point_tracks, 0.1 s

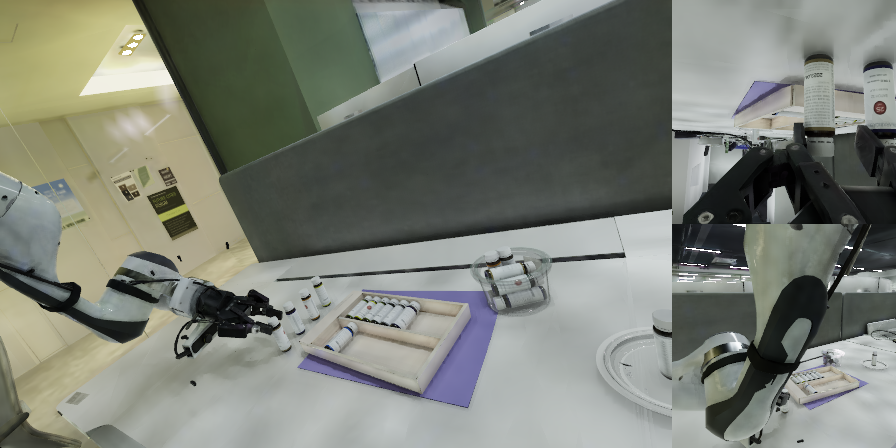R -136 210 700, 95 22 -23, 30 -38 88, 39. Camera 374, -38 -89 -24
0: (223.4, 306.9, 0.727)
1: (265.6, 331.4, 0.674)
2: (278.5, 313.8, 0.726)

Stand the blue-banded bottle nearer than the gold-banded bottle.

0: (211.9, 281.9, 0.696)
1: (255.9, 307.7, 0.647)
2: (269.4, 293.0, 0.702)
